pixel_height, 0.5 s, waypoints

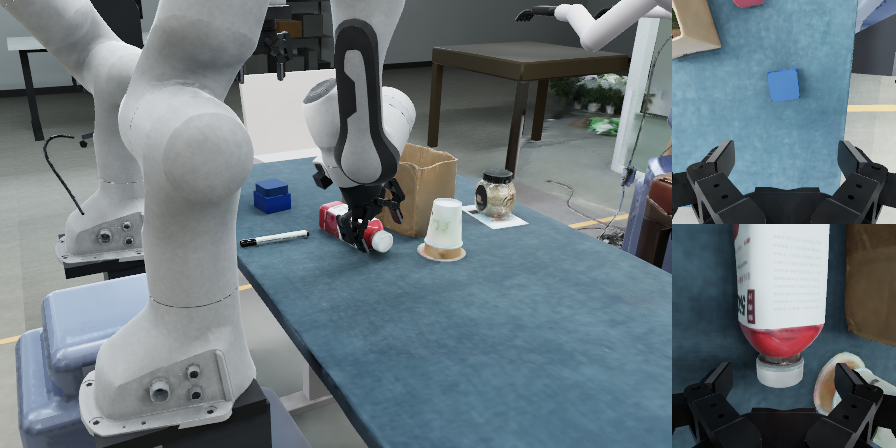R 91 472 1085, 35 90 27, 72 -44 53, 85. L -165 221 1371, 0 100 0, -89 0 -45, 85. Camera 518, 0 38 92, 100 -1 0

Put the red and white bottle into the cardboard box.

R361224044471499538501 L261079297
